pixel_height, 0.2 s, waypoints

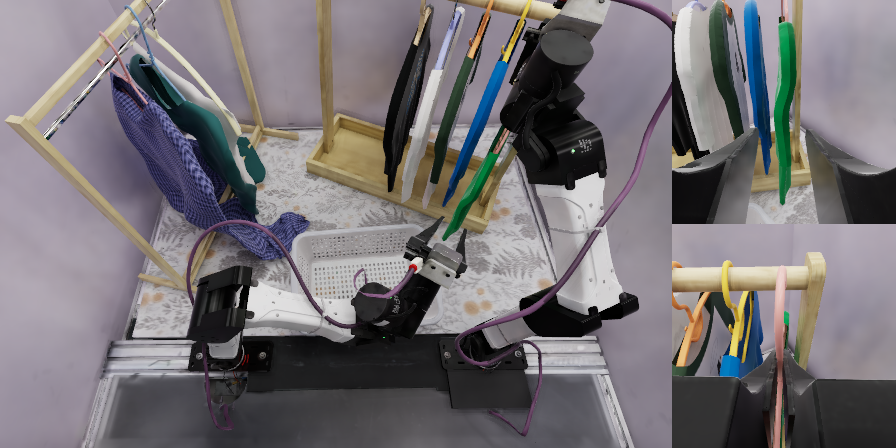R 333 372 540, 48 -7 87, 87 -1 -49, 4. L 188 556 324, 50 -38 78, 85 2 -53, 41. Camera 943, -2 86 52, 100 2 0

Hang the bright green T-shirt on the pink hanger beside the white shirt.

R548052570499500500496 L451228387500500500501
